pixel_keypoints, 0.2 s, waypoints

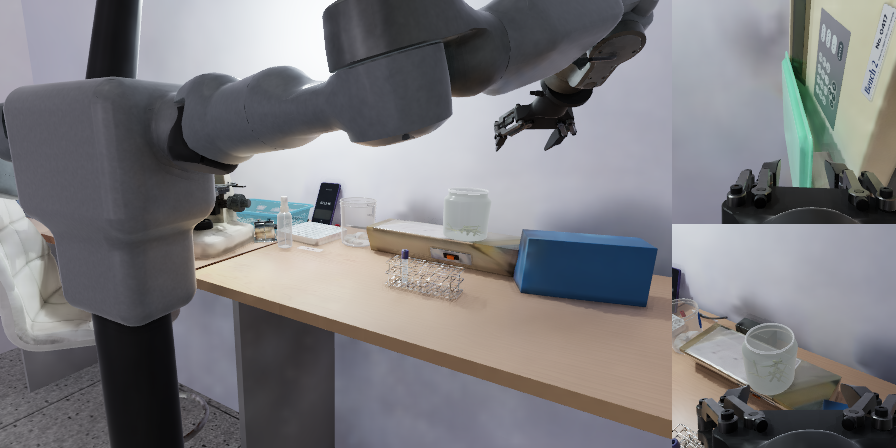R 347 -141 794, 5 37 93, 100 -1 -5, 89. L -731 -128 1376, 4 -15 99, -3 99 15, 46. Camera 336, 0 -98 -22

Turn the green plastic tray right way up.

L258445517280454515279429516
